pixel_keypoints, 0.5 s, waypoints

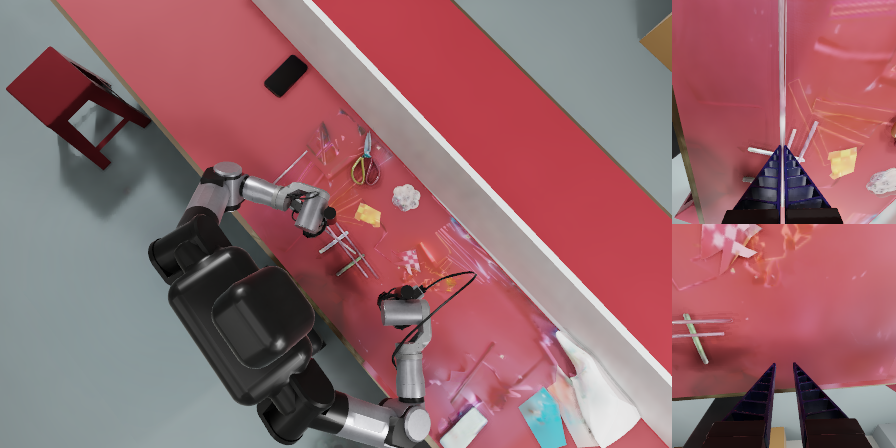R 172 288 1369, 1 15 99, 60 79 -12, 26. L -54 7 1446, 0 14 99, 61 -79 11, 6. Camera 1498, 0 -15 -99

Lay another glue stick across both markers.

R557634500549624500555637501 L503540509505542508501546509
